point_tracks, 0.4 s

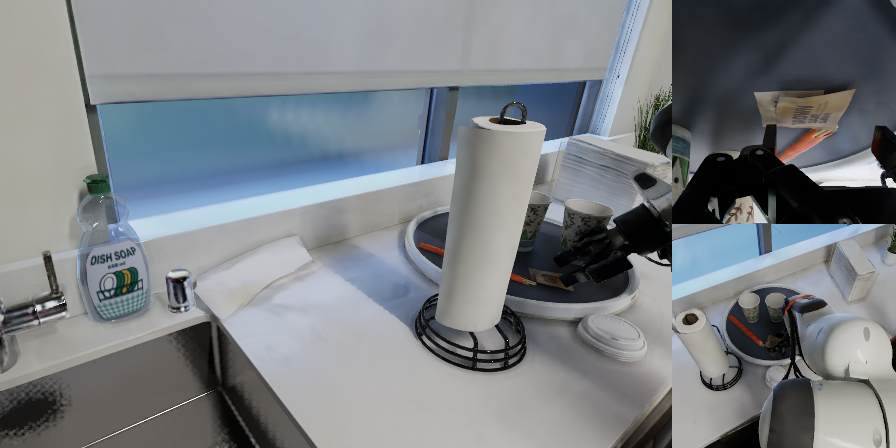R 401 85 758, -70 53 47, -31 36 -88, 68. Camera 416, 5 -91 -41
0: (630.1, 236.5, 0.702)
1: (557.4, 260.6, 0.797)
2: (564.9, 283.4, 0.720)

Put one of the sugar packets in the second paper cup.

0: (625.1, 243.0, 0.712)
1: (553.8, 265.7, 0.808)
2: (560.7, 289.0, 0.731)
